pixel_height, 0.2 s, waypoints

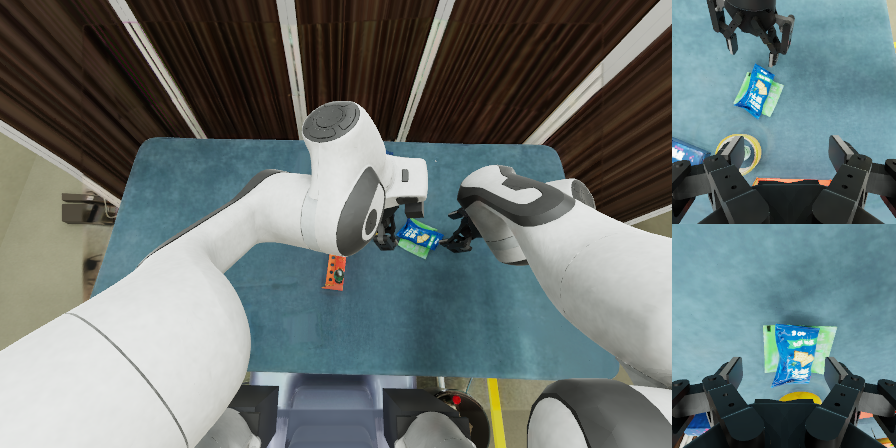R 296 755 262, -33 93 16, -42 1 -91, 74. L 115 582 215, 37 93 -4, -9 -1 -100, 74. Camera 848, 0 94 34, 100 0 0

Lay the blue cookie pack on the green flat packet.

R463227151500500503501 L393223266500500500501
